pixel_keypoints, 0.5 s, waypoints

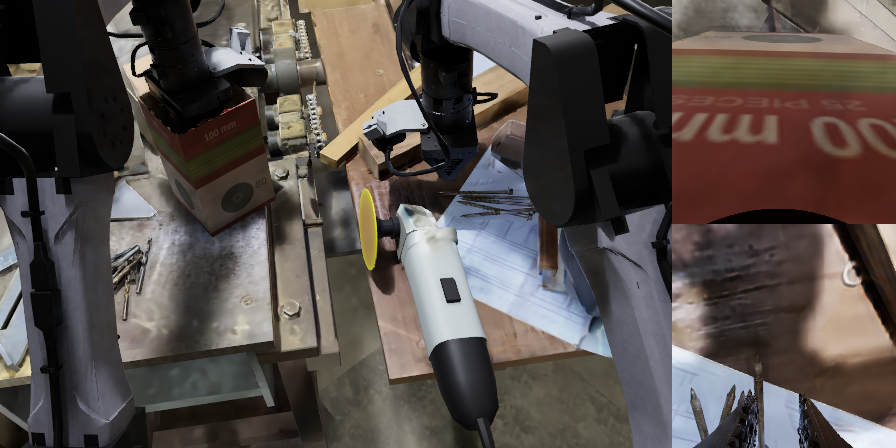R 150 -76 738, 17 59 79, 5 -80 59, 23. L -171 -111 709, 6 66 75, 63 55 -54, 10. Camera 567, -6 -64 -77

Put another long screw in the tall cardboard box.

R608338524613457516611426514 L343248501376383497360359506
